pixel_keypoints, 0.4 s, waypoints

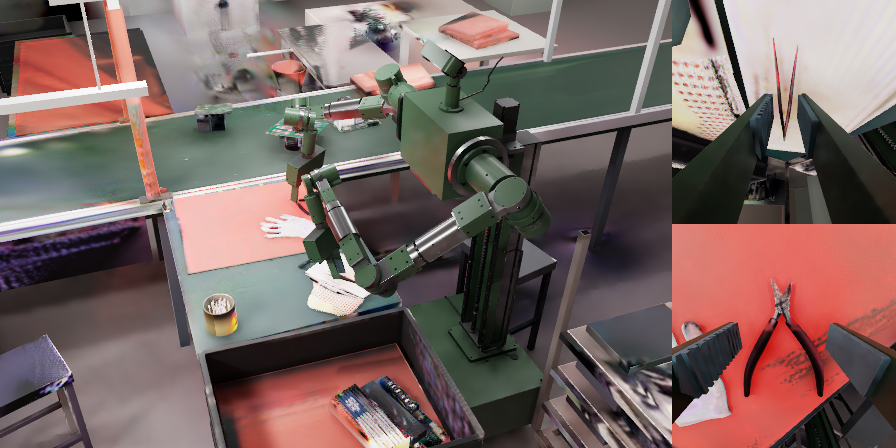R -115 -104 2256, -15 76 63, 55 -47 69, 76. L 7 138 1933, 30 87 39, 48 -49 72, 23. Camera 1233, 0 -83 -56

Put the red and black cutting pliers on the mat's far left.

R470410500456464498475443501 L491520500506568498501578502
